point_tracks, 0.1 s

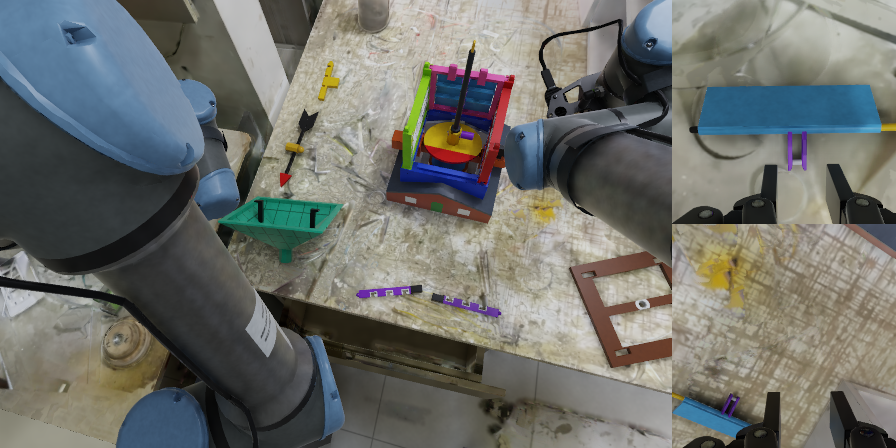R 434 -150 752, 27 18 95, -24 -94 25, 27. L -308 -48 890, -32 41 85, -6 -91 41, 27. Camera 885, -13 -40 -91
0: (613.1, 106.1, 0.639)
1: (595.3, 149.0, 0.746)
2: (584.9, 124.4, 0.758)
10: (186.0, 169.8, 0.788)
11: (184.9, 190.2, 0.900)
12: (183.0, 210.7, 0.881)

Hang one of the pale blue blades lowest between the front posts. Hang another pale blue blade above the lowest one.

0: (620.7, 107.4, 0.644)
1: (600.1, 151.7, 0.752)
2: (591.3, 127.3, 0.764)
10: (186.0, 169.9, 0.788)
11: (184.9, 190.2, 0.900)
12: (183.1, 210.8, 0.881)
